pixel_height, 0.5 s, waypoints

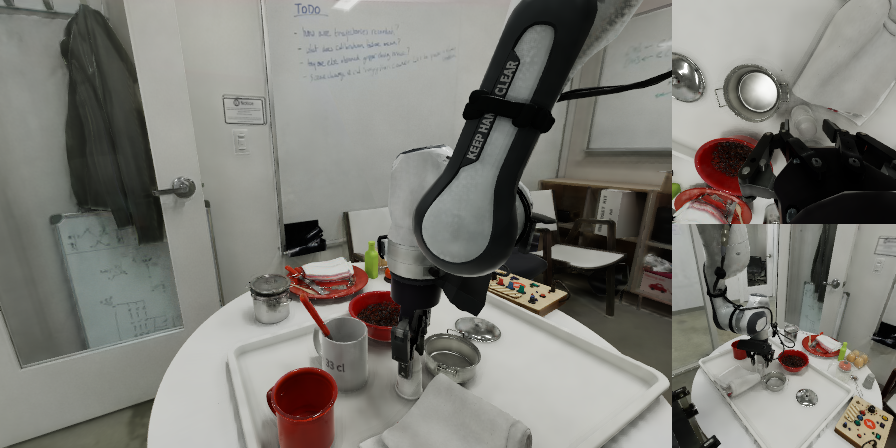R 115 349 424, -1 100 0, -53 0 -85, 57. Camera 415, -1 25 97, 100 3 0

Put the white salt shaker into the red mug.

R411361066500500500448
